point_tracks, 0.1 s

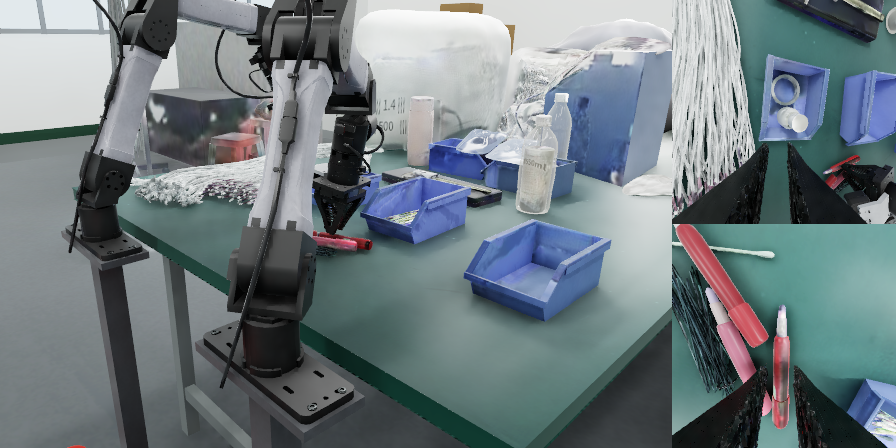R -2 3 967, -16 90 40, 53 -26 81, 27. L -65 -206 1188, 43 85 32, 68 -7 -73, 21. Camera 357, 0 -94 -33
0: (345.9, 162.8, 0.920)
1: (327.9, 229.0, 0.949)
2: (341.6, 222.2, 0.986)
10: (282.3, 81.3, 1.150)
11: (312.9, 129.7, 1.173)
12: (301.2, 133.2, 1.203)

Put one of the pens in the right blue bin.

0: (345.0, 172.5, 0.925)
1: (327.4, 238.0, 0.955)
2: (341.3, 230.5, 0.993)
10: (282.3, 81.3, 1.150)
11: (313.0, 129.7, 1.172)
12: (301.1, 133.3, 1.203)
